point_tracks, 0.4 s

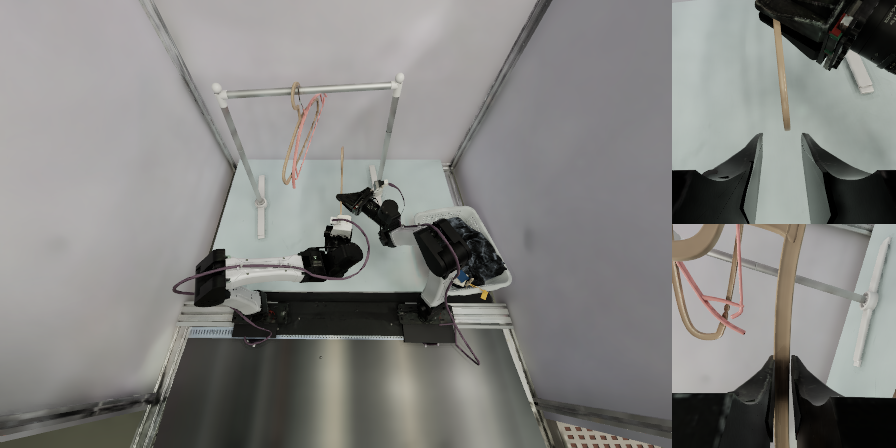R 18 -102 895, -75 -63 21, 3 28 96, 10. L 10 30 835, 9 -69 72, 99 11 -3, 31. Camera 950, -1 -51 -86
0: (365.9, 216.8, 0.870)
1: (340.7, 194.9, 0.880)
2: (340.8, 198.1, 0.909)
10: (335.5, 260.4, 0.748)
11: (346.3, 233.4, 0.834)
12: (331.4, 231.8, 0.835)

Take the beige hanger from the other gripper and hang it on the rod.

0: (368.4, 198.4, 0.790)
1: (339.9, 175.4, 0.797)
2: (339.8, 177.9, 0.816)
10: (302.6, 241.1, 0.676)
11: (320.2, 214.8, 0.761)
12: (304.1, 212.6, 0.765)
